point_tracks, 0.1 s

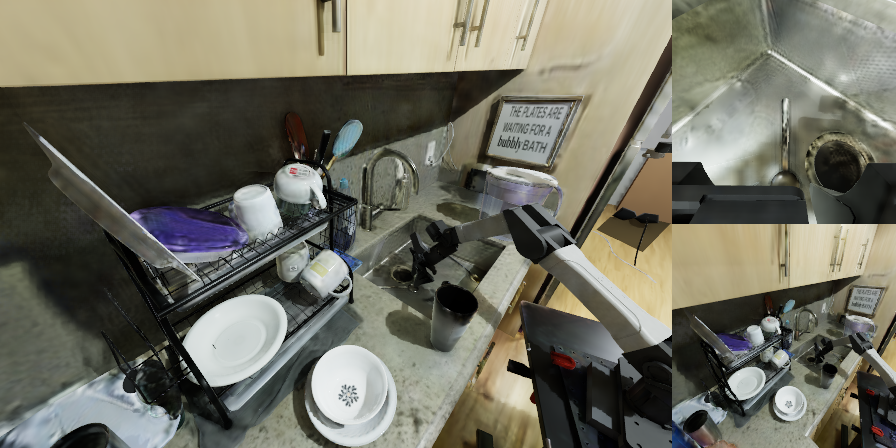R 303 210 954, -67 60 42, 9 -50 86, 57. Camera 730, -2 -86 -51
0: (442.6, 262.0, 0.904)
1: (417.6, 286.3, 0.921)
2: (413.8, 272.2, 0.988)

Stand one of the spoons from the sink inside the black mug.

0: (442.3, 262.3, 0.904)
1: (417.5, 286.8, 0.921)
2: (413.7, 272.8, 0.988)
